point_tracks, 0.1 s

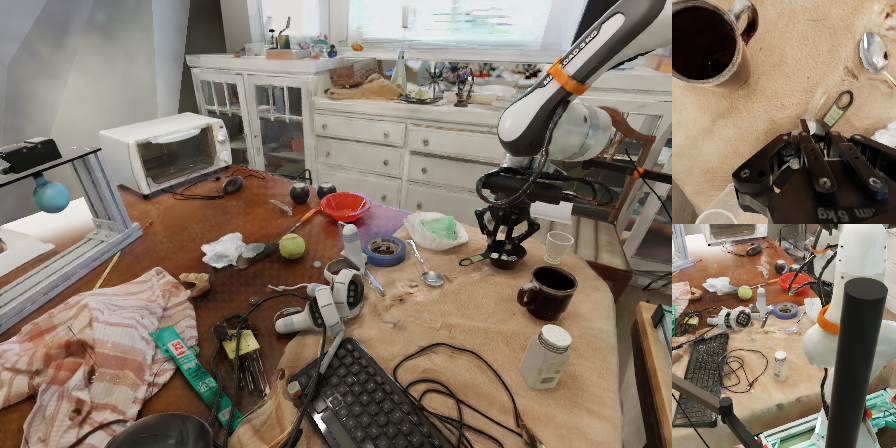R 361 61 754, -13 94 31, -84 -27 46, 17. Camera 506, -1 -86 -52
0: (512.2, 199.9, 0.717)
1: (505.3, 253.9, 0.746)
2: (487.8, 248.8, 0.763)

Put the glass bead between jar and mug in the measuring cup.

0: (522.8, 191.3, 0.730)
1: (512.2, 243.7, 0.762)
2: (502.5, 241.2, 0.771)
